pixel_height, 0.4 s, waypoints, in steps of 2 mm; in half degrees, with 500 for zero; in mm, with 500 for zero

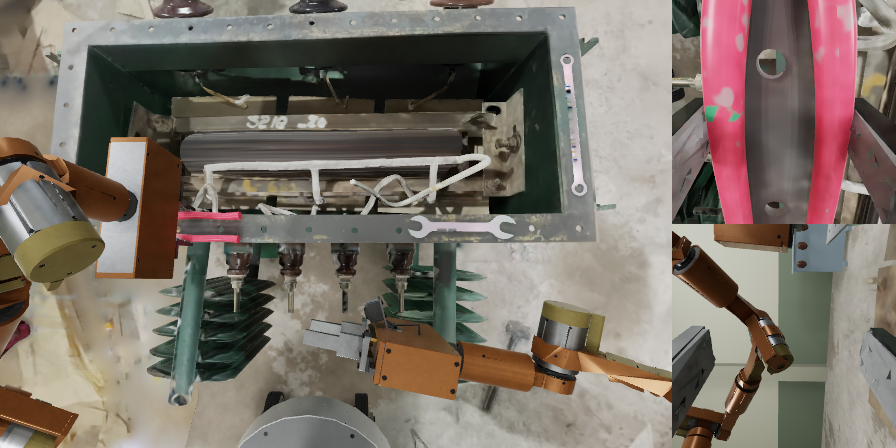R -44 454 -101, -98 0 18, 0 100 0, 51. L -250 529 36, 0 100 -8, 1 8 100, 42. Camera 1404, -5 100 7, 100 5 0

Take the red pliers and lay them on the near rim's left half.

R318332475500500500498 L185226438500500500517
